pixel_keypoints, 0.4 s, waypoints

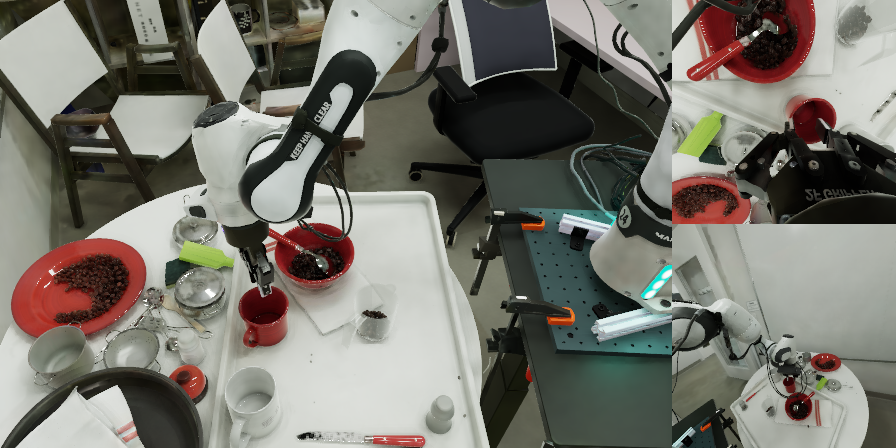R -138 108 956, 9 78 62, 49 50 -71, 36. Camera 875, 0 -70 -71

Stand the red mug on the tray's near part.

R413529525418587525431617523
